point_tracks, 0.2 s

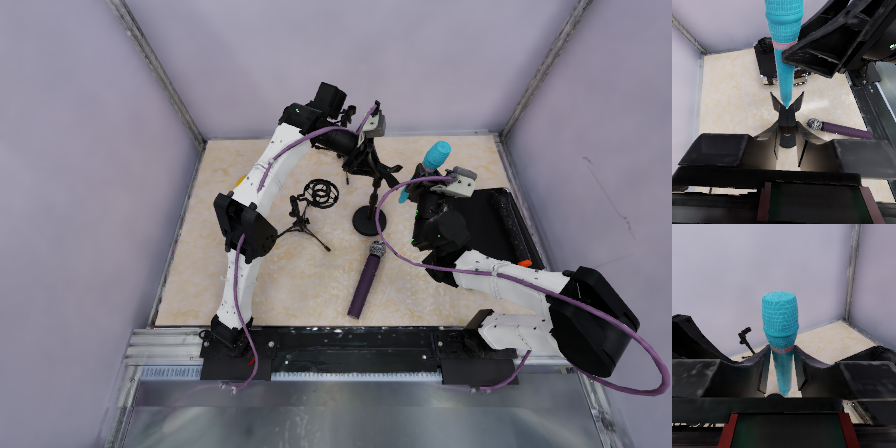R 218 -128 714, 21 -94 28, 96 26 15, 35. L 102 -139 754, 90 35 26, -19 86 -48, 26. Camera 862, -4 -49 -87
0: (421.4, 217.1, 0.680)
1: (417.4, 166.8, 0.710)
2: (438.2, 173.3, 0.718)
10: (333.6, 148.7, 0.722)
11: (375.5, 175.7, 0.743)
12: (377.9, 161.6, 0.765)

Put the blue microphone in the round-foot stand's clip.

0: (414.6, 215.5, 0.676)
1: (417.1, 167.1, 0.708)
2: (424.9, 169.5, 0.711)
10: (333.6, 148.7, 0.723)
11: (376.2, 171.7, 0.749)
12: (377.3, 165.5, 0.759)
